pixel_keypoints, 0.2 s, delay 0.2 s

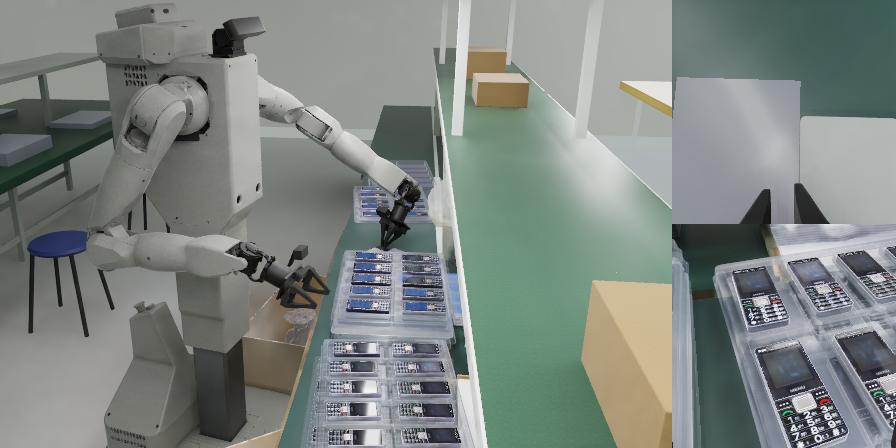R -43 185 1680, 87 45 -17, -33 30 -89, 89. L 172 71 2376, -44 88 -17, -73 -24 64, 10. Camera 920, 0 -94 -34

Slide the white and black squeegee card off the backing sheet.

R442576500492596502474624498 L566485494548528495556532492
